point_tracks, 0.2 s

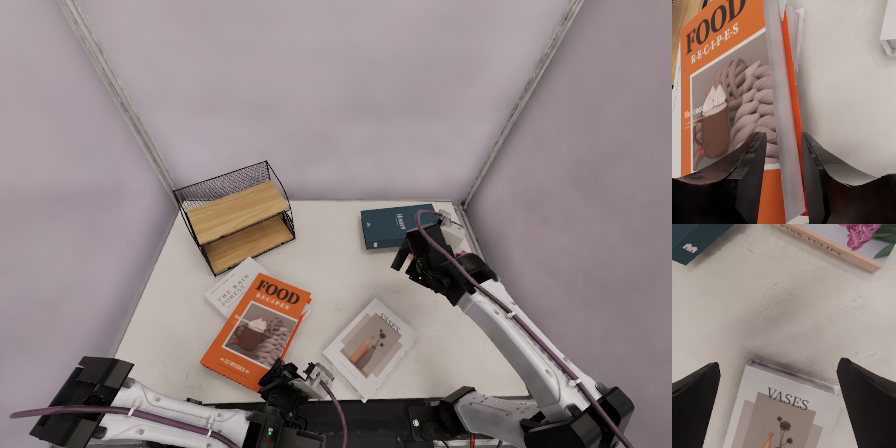R 211 119 726, 20 -5 98, 88 45 -16, 88. L -119 331 661, 13 -41 90, 67 71 23, 29. Camera 836, 3 -64 -77
0: (422.8, 281.8, 0.608)
1: (398.9, 260.5, 0.734)
2: (437.7, 280.2, 0.717)
10: (266.9, 418.7, 0.552)
11: (292.2, 371.7, 0.666)
12: (277.5, 359.3, 0.655)

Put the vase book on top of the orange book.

0: (422.4, 282.2, 0.610)
1: (398.6, 261.5, 0.736)
2: (437.6, 280.9, 0.718)
10: (277.2, 425.1, 0.556)
11: (303.9, 374.4, 0.663)
12: (291.8, 361.8, 0.647)
